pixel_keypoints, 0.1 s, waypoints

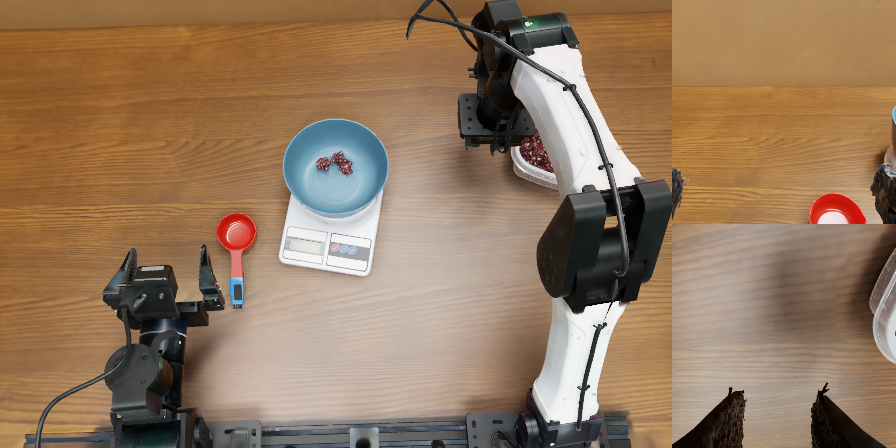R 223 -124 866, 3 32 95, 100 -1 -2, 29. L -225 44 758, -5 -90 44, 100 -5 2, 94. Camera 913, -1 -33 -94

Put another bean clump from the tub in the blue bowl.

R701310496657368498692373497 L327680500376545499292552499
